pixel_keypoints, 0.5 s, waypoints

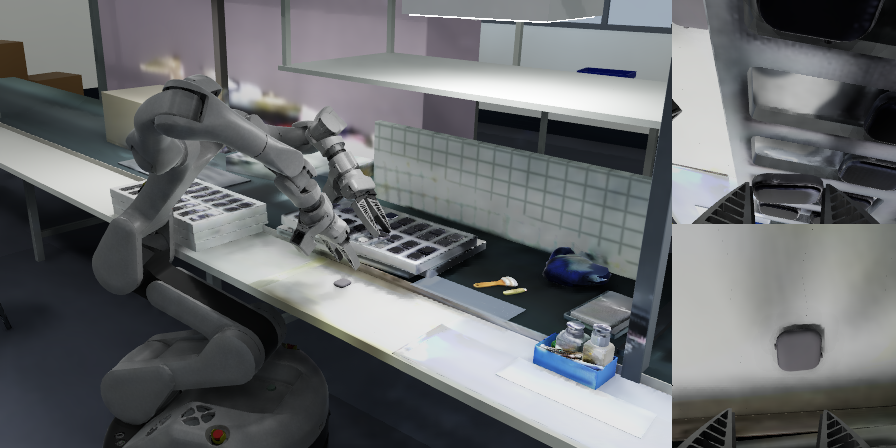R 30 95 1863, 37 60 71, -69 -33 64, 52. L 121 17 1911, 48 84 -27, 63 -11 77, 43. Camera 810, 0 -94 -34

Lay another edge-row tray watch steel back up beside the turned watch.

R499528481534554488514529488 L538448495554510486550500486
